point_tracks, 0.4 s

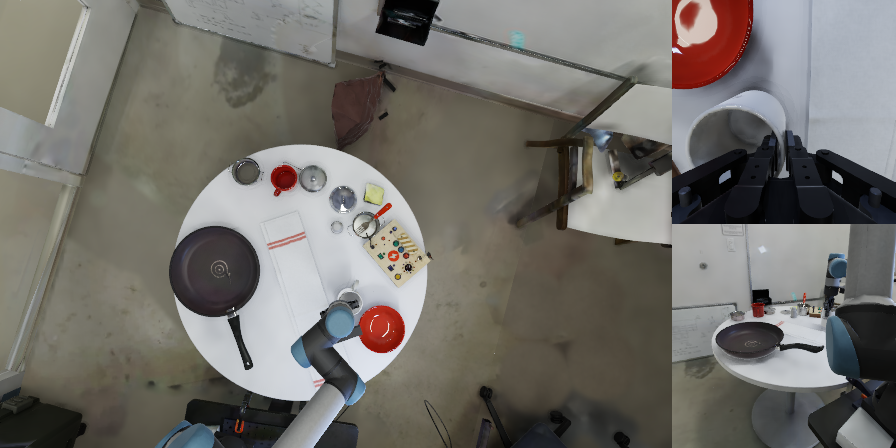R 11 273 1391, 0 5 100, -95 32 -2, 7. Camera 1508, 0 -5 -100
0: (339.7, 312.3, 1.271)
1: (343.1, 305.1, 1.391)
2: (335.5, 307.7, 1.391)

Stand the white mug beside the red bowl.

0: (340.0, 312.1, 1.281)
1: (342.4, 305.2, 1.401)
2: (336.6, 307.2, 1.401)
